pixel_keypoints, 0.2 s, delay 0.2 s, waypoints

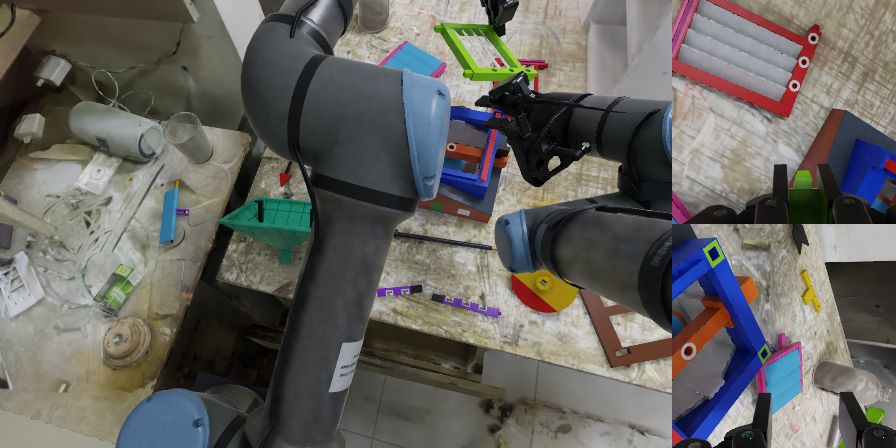R 245 -180 707, -44 -30 85, -50 -70 -51, 36. L 308 -375 842, 32 53 78, 19 77 -61, 17. Camera 885, -13 -40 -91

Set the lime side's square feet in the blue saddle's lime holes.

R710344502653352500642313503 L654122477662207478658200467
